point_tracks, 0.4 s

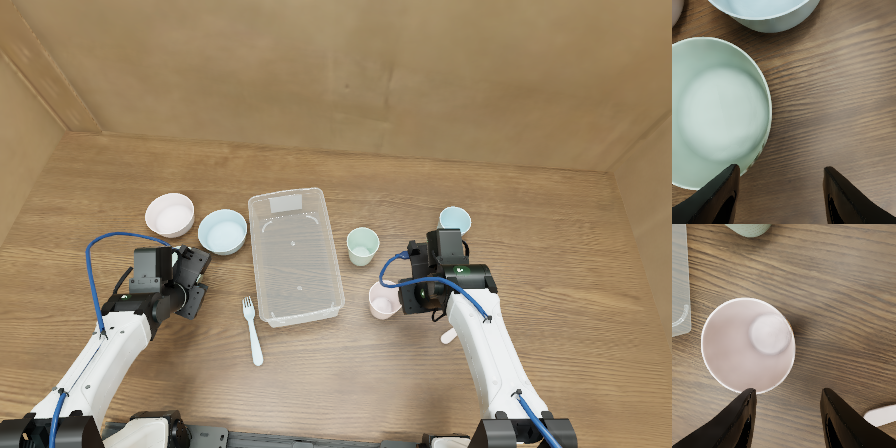R 153 150 828, -19 27 95, 97 -10 22, 37. L -313 142 870, 1 2 100, 93 37 -2, 47. Camera 924, 2 -48 -88
0: (434.2, 290.2, 0.714)
1: (397.0, 298.7, 0.821)
2: (422.8, 294.8, 0.834)
10: (168.2, 298.4, 0.750)
11: (206.0, 295.3, 0.870)
12: (177.7, 283.7, 0.871)

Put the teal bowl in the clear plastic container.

0: (434.4, 284.9, 0.710)
1: (398.5, 293.6, 0.819)
2: (423.8, 288.6, 0.830)
10: (167.5, 293.0, 0.746)
11: (204.3, 289.6, 0.866)
12: (176.1, 277.2, 0.866)
